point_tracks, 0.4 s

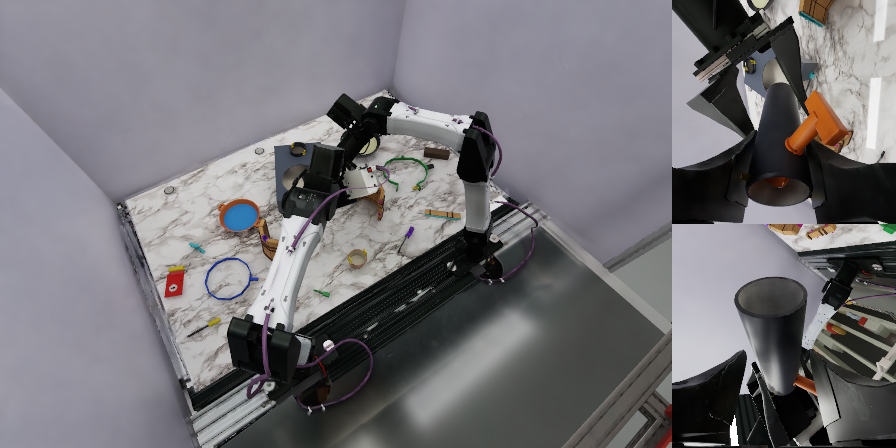R -35 -104 863, -63 77 11, 78 60 18, 74. L -37 -89 829, 16 -28 94, 35 91 21, 50. Camera 940, 0 -53 -85
0: (352.0, 145.3, 0.850)
1: (307.6, 171.3, 0.855)
2: (336.5, 194.4, 0.872)
10: (309.2, 197.9, 0.716)
11: (326.0, 200.9, 0.837)
12: (315.9, 174.1, 0.822)

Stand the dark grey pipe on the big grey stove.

0: (348.9, 148.3, 0.849)
1: (304.1, 173.8, 0.854)
2: (333.0, 197.2, 0.872)
10: (309.2, 197.9, 0.716)
11: (325.2, 198.7, 0.835)
12: (316.7, 176.3, 0.823)
